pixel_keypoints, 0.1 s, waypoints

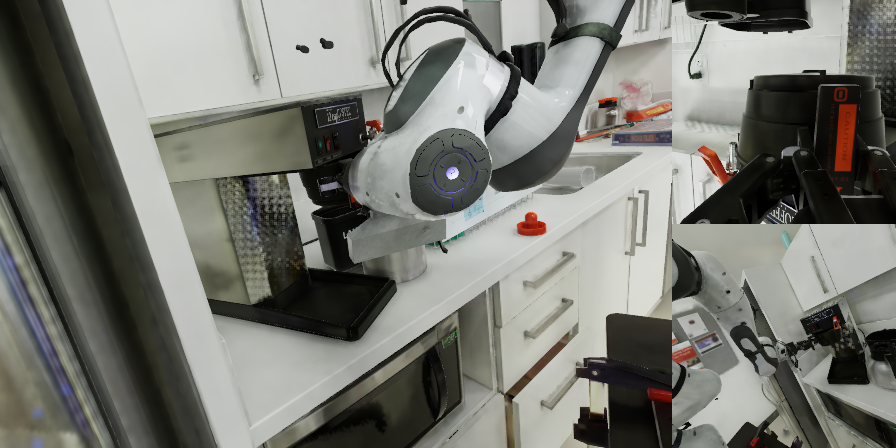R 23 -76 621, -21 -9 97, -95 24 -18, 25. Camera 418, -18 -94 -29

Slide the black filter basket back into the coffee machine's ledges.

R529427522513433515503438521
